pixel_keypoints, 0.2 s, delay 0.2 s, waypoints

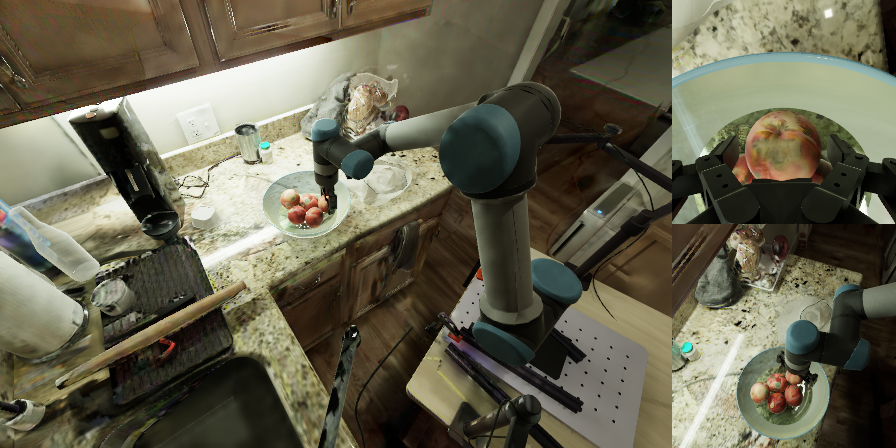R -29 -70 1058, 0 64 77, 30 73 -61, 78. Camera 832, 0 -64 -77

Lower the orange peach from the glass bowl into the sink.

R491430501489459495495481508
